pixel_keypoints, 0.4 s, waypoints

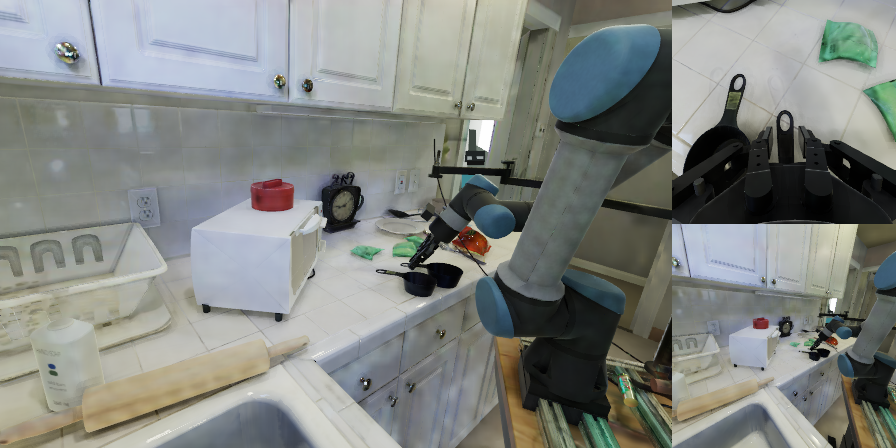R 233 111 975, -53 74 41, 33 -27 91, 31. Camera 440, 5 -95 -30

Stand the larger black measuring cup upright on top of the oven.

R604513502576561507578553498
